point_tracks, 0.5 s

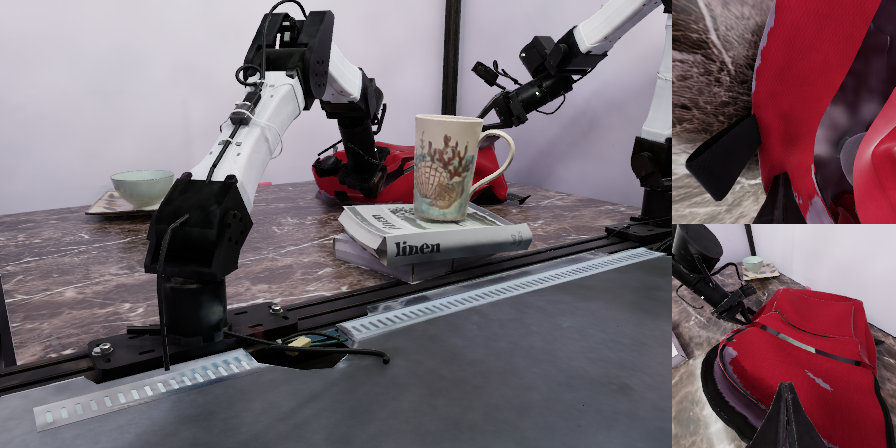R 290 -202 1229, -86 46 23, 12 -25 96, 4. L 71 -54 1171, 21 67 71, 43 -72 55, 0. Camera 269, -1 -97 -25
0: (531.4, 96.1, 1.202)
1: (477.6, 126.1, 1.217)
2: (476.3, 125.1, 1.240)
10: (360.7, 150.3, 1.085)
11: (374.0, 193.2, 1.176)
12: (369.9, 200.2, 1.165)

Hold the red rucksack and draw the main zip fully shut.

0: (536.5, 99.2, 1.212)
1: (481.8, 127.6, 1.237)
2: (481.4, 126.6, 1.256)
10: (359.4, 155.7, 1.087)
11: (371.3, 199.7, 1.176)
12: (367.1, 206.5, 1.164)
